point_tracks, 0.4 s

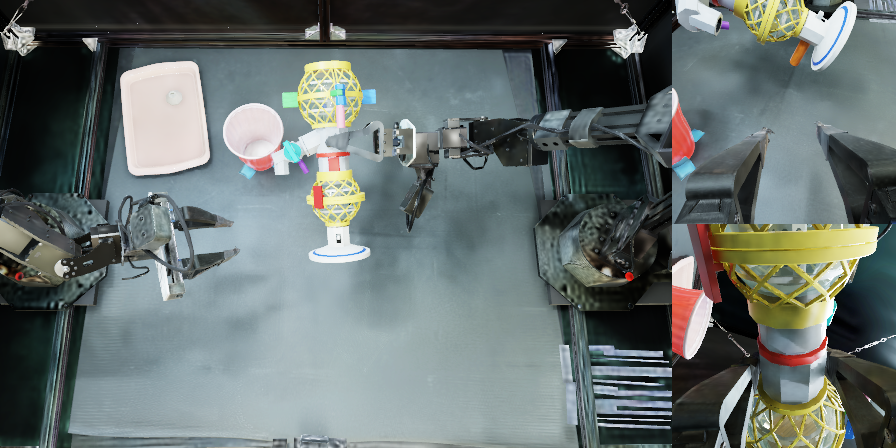R -4 -120 786, -100 6 -3, 4 13 -99, 46. L -159 22 805, 90 -11 42, 25 92 -29, 32. Camera 934, 1 -27 -96
0: (415.4, 136.5, 0.789)
1: (332.7, 141.9, 0.818)
2: (334.1, 141.0, 0.753)
10: (144.4, 249.7, 0.755)
11: (232.4, 255.6, 0.797)
12: (225.7, 222.9, 0.813)

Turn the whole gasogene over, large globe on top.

0: (414.6, 124.4, 0.790)
1: (332.5, 121.5, 0.796)
2: (332.7, 127.4, 0.780)
10: (152.9, 253.4, 0.761)
11: (239.5, 243.7, 0.802)
12: (228.6, 216.2, 0.816)
